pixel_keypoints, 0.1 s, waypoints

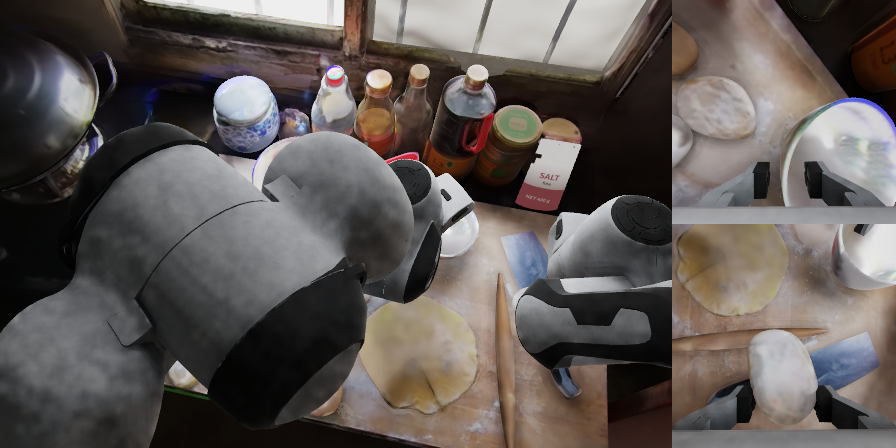R 331 120 828, 0 45 89, 18 -88 44, 48. L 146 34 923, 22 30 93, 81 -59 0, 29. Camera 889, 0 -45 -89

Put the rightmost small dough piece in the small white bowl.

R744573500713648499713583501 L578496498597514498572543498
